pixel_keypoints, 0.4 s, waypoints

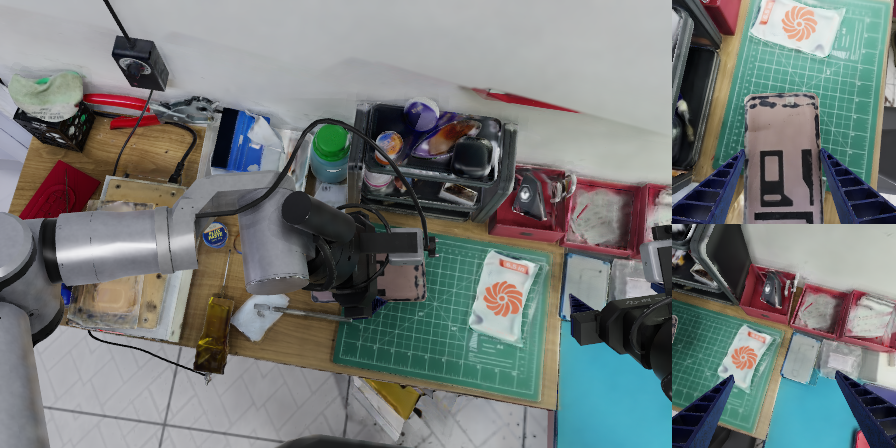R 346 85 781, -8 -31 95, 99 -15 4, 103. L 66 72 898, 52 23 82, 2 96 -28, 76. Camera 961, 0 -27 -96

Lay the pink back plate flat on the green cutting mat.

L535542535570621530577532527
